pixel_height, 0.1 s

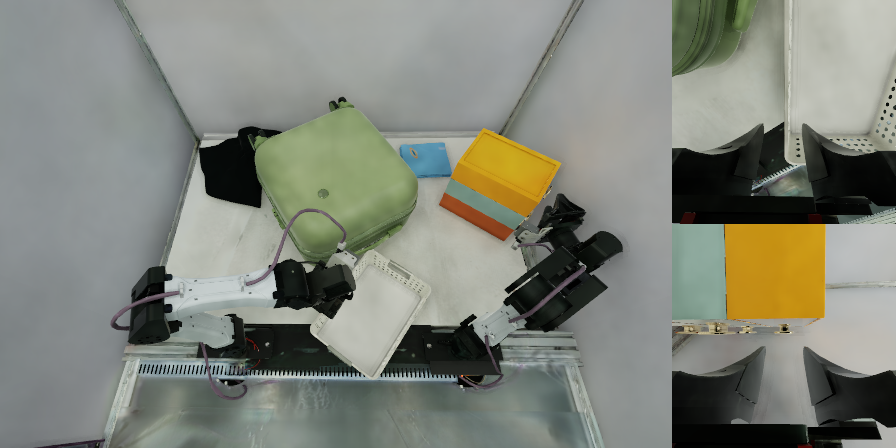R 557 768 488, -19 6 98, 4 -100 7, 49. L -48 842 258, 27 89 37, 81 1 -59, 50. Camera 956, -3 87 49, 100 3 0

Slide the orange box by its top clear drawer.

R549203184503495496499 L327299114500500500499
